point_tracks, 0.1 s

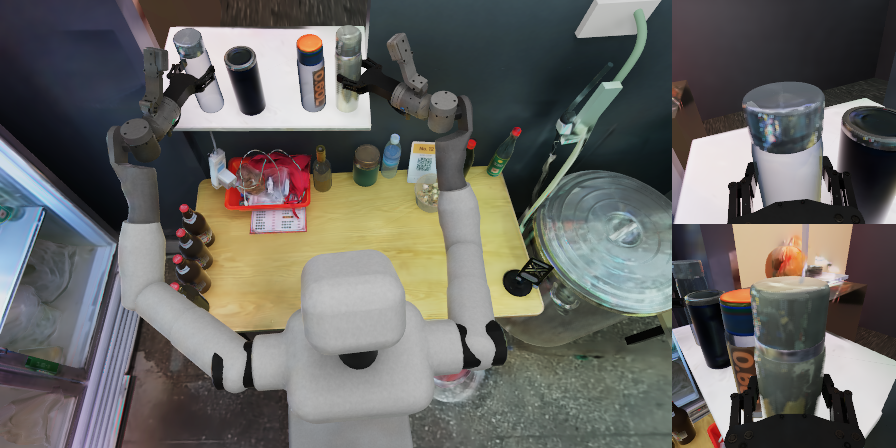R 35 -374 1008, -78 -51 36, 62 -70 35, 65. L -336 -379 1002, 29 -81 51, 96 26 -14, 66. Camera 1348, 0 -45 -89
0: (391.1, 89.4, 0.965)
1: (339.5, 80.2, 0.993)
2: (360.7, 60.3, 1.023)
10: (172.7, 99.9, 0.941)
11: (213.5, 71.0, 0.996)
12: (180.9, 63.6, 1.008)

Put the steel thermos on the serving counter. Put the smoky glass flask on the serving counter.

0: (390.6, 91.2, 0.969)
1: (338.2, 83.1, 0.997)
2: (361.1, 61.6, 1.030)
10: (173.4, 101.4, 0.945)
11: (215.1, 72.8, 1.000)
12: (180.5, 64.9, 1.013)
